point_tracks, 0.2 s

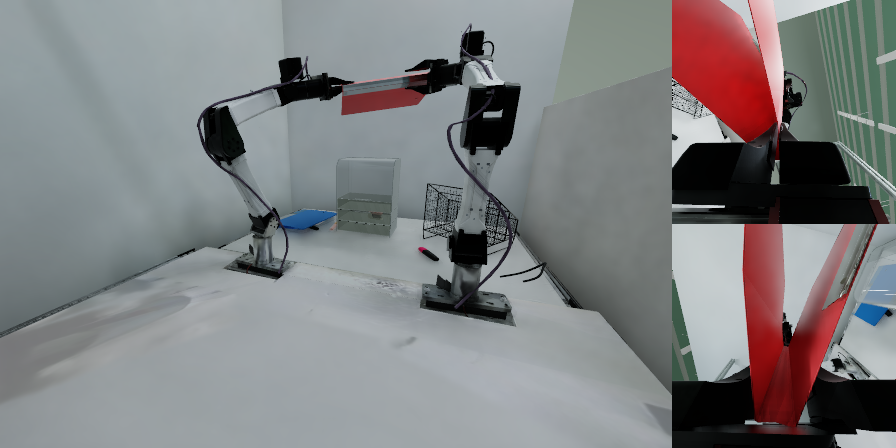R 241 -469 887, -70 -25 67, 11 89 45, 43. L 45 -465 906, 94 -27 22, -12 -85 -51, 2. Camera 399, 0 -96 -29
0: (445.7, 75.1, 0.806)
1: (410.1, 68.5, 0.873)
2: (410.0, 90.1, 0.901)
10: (315.1, 89.6, 0.879)
11: (349.3, 80.2, 0.900)
12: (349.9, 87.7, 0.911)

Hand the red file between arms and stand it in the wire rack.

0: (446.2, 75.9, 0.807)
1: (410.6, 68.9, 0.874)
2: (410.4, 91.4, 0.903)
10: (315.2, 90.1, 0.881)
11: (349.6, 81.5, 0.902)
12: (350.1, 88.2, 0.912)
